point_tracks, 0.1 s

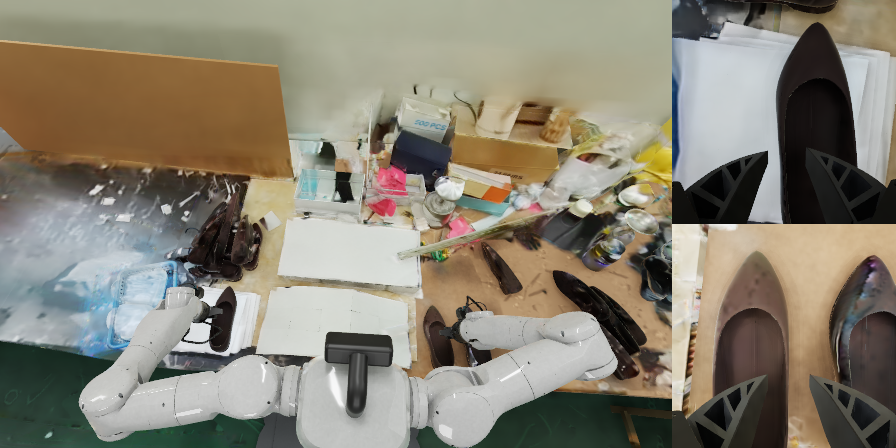R 424 402 1252, -2 35 94, 100 -2 3, 33. L -455 327 1243, -2 35 94, 100 -4 3, 39. Camera 1347, 1 -53 -84
0: (466.1, 333.9, 1.139)
1: (446.6, 335.8, 1.251)
2: (461.2, 335.3, 1.253)
10: (196.6, 311.5, 1.131)
11: (217.0, 314.9, 1.244)
12: (200.2, 315.8, 1.242)

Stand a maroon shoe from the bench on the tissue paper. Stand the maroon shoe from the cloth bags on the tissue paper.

0: (465.5, 334.5, 1.149)
1: (446.1, 336.3, 1.261)
2: (460.7, 335.9, 1.263)
10: (197.3, 312.6, 1.141)
11: (217.5, 315.9, 1.254)
12: (200.8, 316.8, 1.252)
